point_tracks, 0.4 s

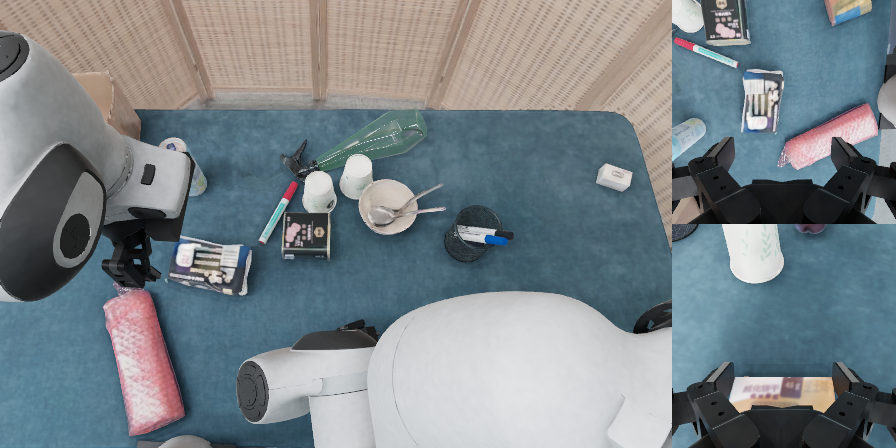R 82 245 783, 56 15 82, 27 90 -35, 85. L -233 23 577, -1 39 92, -6 92 -39, 85. Camera 848, 1 -37 -93
0: (345.7, 369.1, 0.685)
1: (373.0, 331.9, 0.802)
2: (391.1, 390.7, 0.765)
10: (118.5, 201.9, 0.466)
11: (150.6, 279.7, 0.556)
12: (167.8, 205.4, 0.597)

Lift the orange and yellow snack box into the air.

0: (345.9, 369.7, 0.696)
1: (372.7, 332.9, 0.812)
2: (390.6, 390.9, 0.776)
